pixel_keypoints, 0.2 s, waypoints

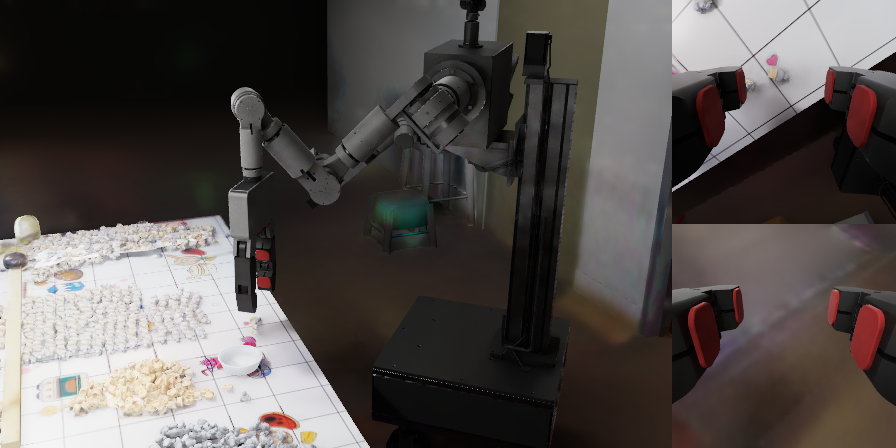R -66 -101 2888, -68 54 50, 35 -36 86, 106. L -189 170 1827, 0 94 34, 32 -33 89, 106. Base. Head 52 37. Camera 855, 0 -94 -34

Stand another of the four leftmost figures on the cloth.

R504434500 L421539500441596494403622506 B500500500 E499500
